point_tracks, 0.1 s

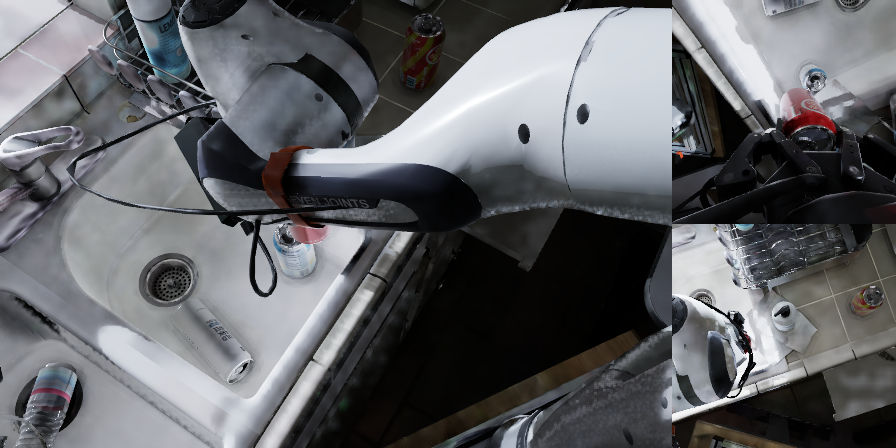R -44 -37 770, 16 43 89, -50 -74 45, 62. Camera 754, 0 -50 -87
0: (282.2, 148.8, 0.664)
1: (318.6, 219.1, 0.752)
2: (290.2, 175.8, 0.789)

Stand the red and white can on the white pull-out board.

0: (363.5, 137.8, 0.643)
1: (387.1, 214.1, 0.729)
2: (362.6, 165.9, 0.768)
